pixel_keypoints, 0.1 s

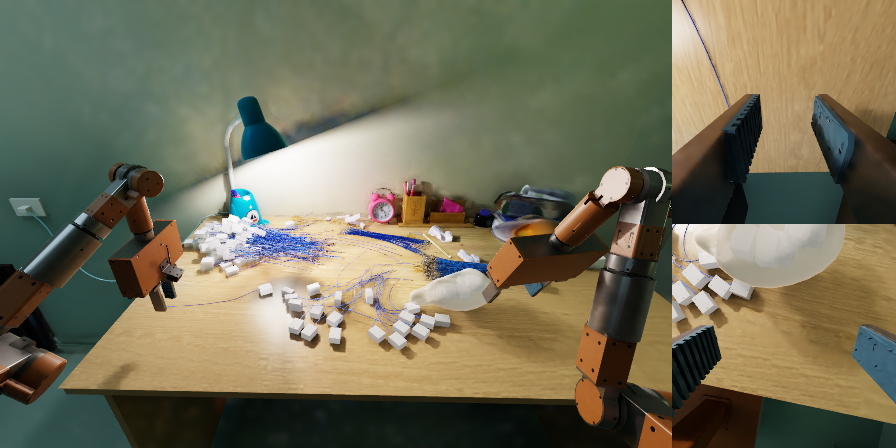R 348 134 635, -8 64 76, 98 -8 17, 88. L -381 167 712, 0 88 47, -6 47 -88, 33. Base. Camera 574, 0 -88 -47

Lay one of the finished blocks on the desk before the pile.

R708550500 L316544500325622504335601496 B509496503
